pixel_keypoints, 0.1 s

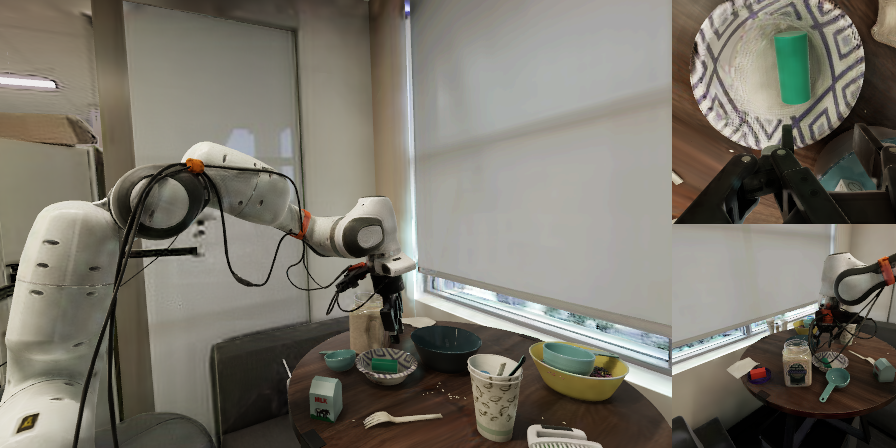R 151 274 811, 18 98 10, 35 -16 92, 48. Camera 416, -4 -100 -5

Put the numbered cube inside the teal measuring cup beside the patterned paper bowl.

R568590520575667515582652502
